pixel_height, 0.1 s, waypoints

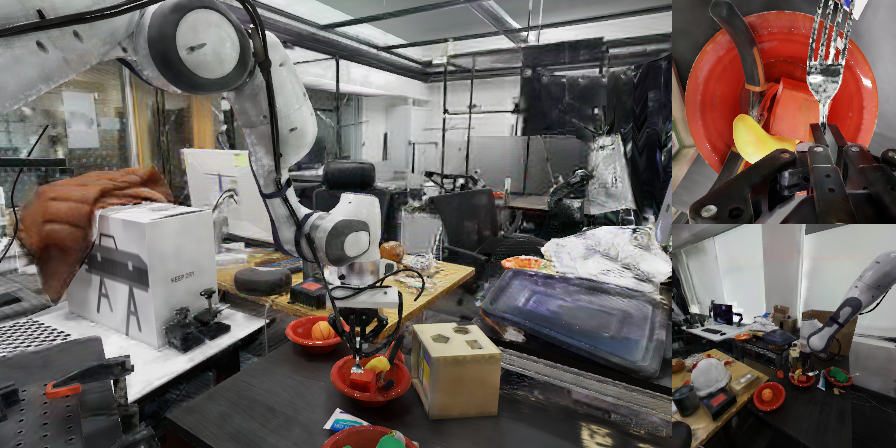R 43 446 791, 0 100 0, -100 0 7, 8. Camera 547, 0 20 98, 100 1 0

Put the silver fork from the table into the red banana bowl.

R358356091500499500493
